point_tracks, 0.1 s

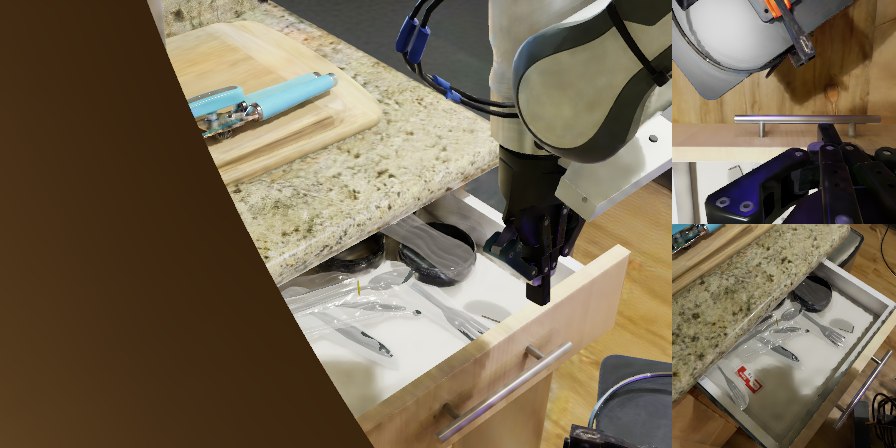R 190 63 1030, 8 84 54, -75 41 -52, 0. Camera 743, 0 -79 -61
0: (541.1, 181.2, 0.965)
1: (545.2, 286.0, 1.035)
2: (531.3, 295.5, 1.025)

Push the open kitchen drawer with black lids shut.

0: (541.3, 183.8, 0.966)
1: (545.3, 288.4, 1.036)
2: (531.5, 297.8, 1.026)
